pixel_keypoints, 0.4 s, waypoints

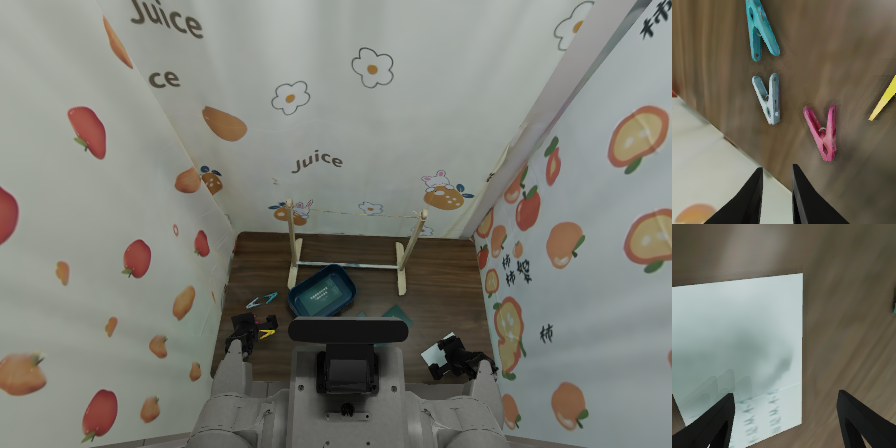R 377 437 1186, -18 13 98, -45 -89 4, 63. L -306 332 1200, -13 -11 99, 21 97 13, 18. Camera 1304, -1 -47 -88

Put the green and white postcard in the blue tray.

R623689509612696508599660508 L408663500414651500412632499
